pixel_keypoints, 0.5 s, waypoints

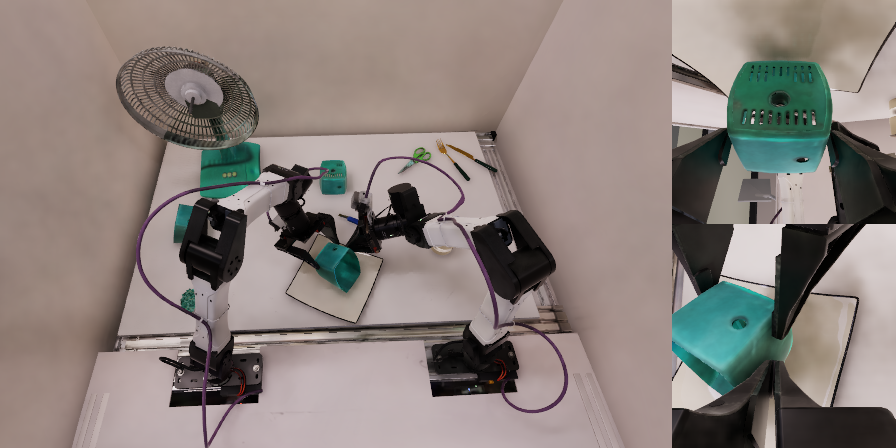R 33 58 992, -93 22 29, 7 -69 72, 0. L -32 74 979, 38 71 60, 57 -69 45, 77. Camera 964, 0 -55 -84

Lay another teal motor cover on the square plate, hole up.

R556523509512541508513533508 L468495506495528501479560512
